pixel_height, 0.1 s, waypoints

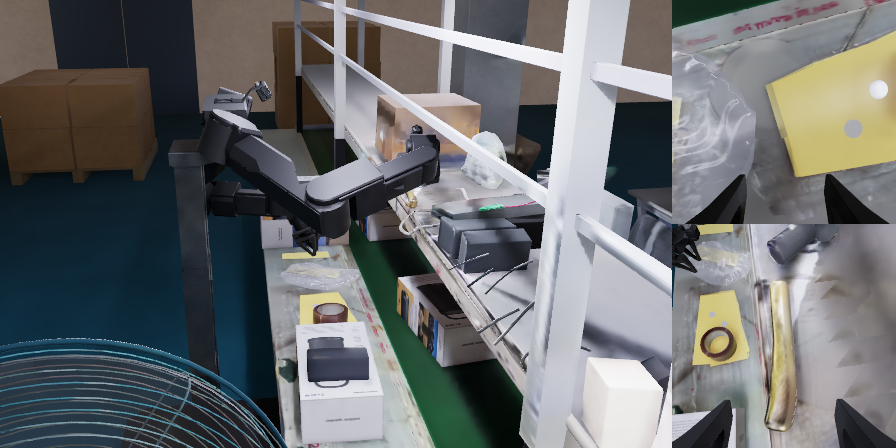R 202 480 1632, 0 70 71, 100 0 0, 58. L -73 846 2060, 40 92 -5, -12 -1 -99, 43. Camera 1011, 0 34 94, 100 0 0

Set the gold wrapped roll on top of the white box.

R413186513500500500499 L314250165500500500501
